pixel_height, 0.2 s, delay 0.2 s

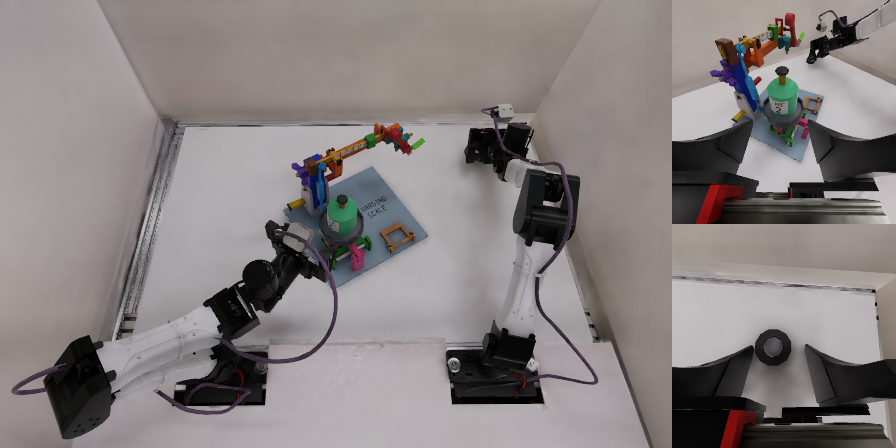R 426 921 794, -10 48 87, 99 1 10, 81. L -51 753 402, 54 5 84, 84 1 -54, 91. Camera 950, -1 87 50, 100 1 0

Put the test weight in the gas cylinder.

R478150021497500499501 L316238196500500500501
